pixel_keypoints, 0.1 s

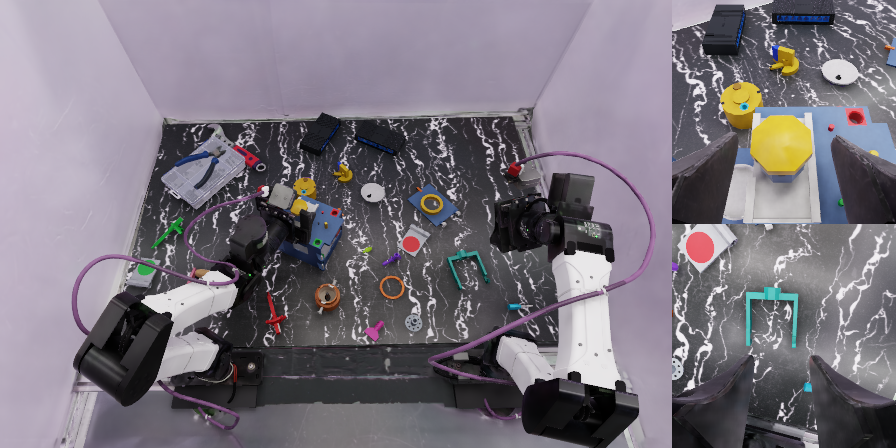R 352 22 857, -17 -14 98, 97 -23 13, 41. L -86 -36 944, 44 -70 56, 89 38 -23, 67. Camera 962, -1 -50 -87

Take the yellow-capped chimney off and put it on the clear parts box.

R705532500653521500681510500 L435533500477485501448466499
